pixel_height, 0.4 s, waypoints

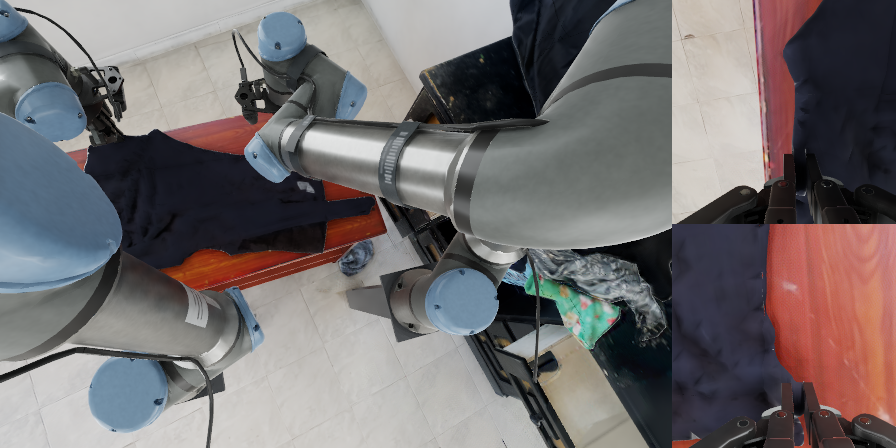R -37 718 394, 1 100 0, -18 0 98, 9. L -430 703 359, 0 100 0, 28 0 -96, 9. Camera 769, 11 97 23, 99 -11 0

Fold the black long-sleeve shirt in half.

R290134057500500500491 L114135075500500500491
